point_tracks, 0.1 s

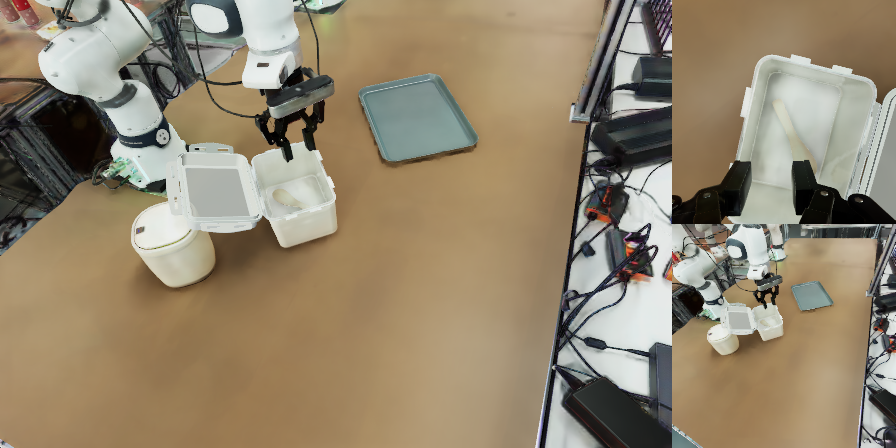R -77 -154 906, 12 67 73, -85 45 -27, 34. Camera 743, -12 -65 -75
0: (287.2, 98.7, 0.819)
1: (310.3, 144.5, 0.914)
2: (287.4, 154.9, 0.899)

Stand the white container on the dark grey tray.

0: (303.4, 100.0, 0.824)
1: (325.3, 145.3, 0.918)
2: (301.3, 153.9, 0.909)
